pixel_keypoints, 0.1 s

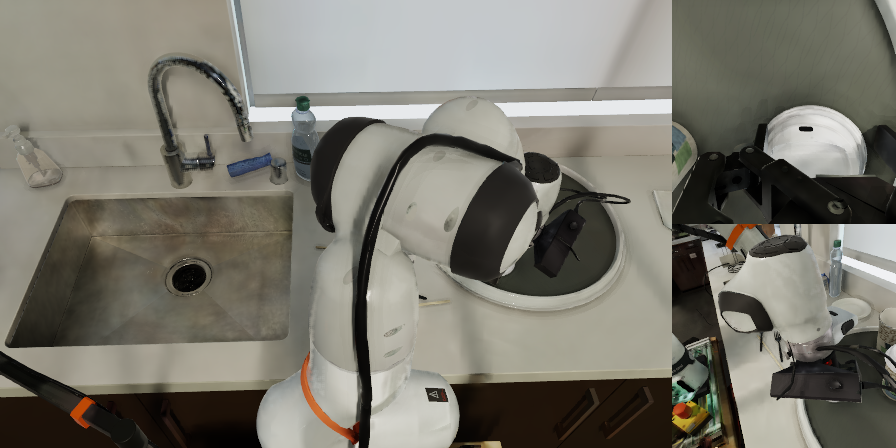R 354 86 1089, 12 51 85, -58 73 -36, 88. Camera 913, 0 -65 -76

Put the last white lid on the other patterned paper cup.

R676518499678529500654591498
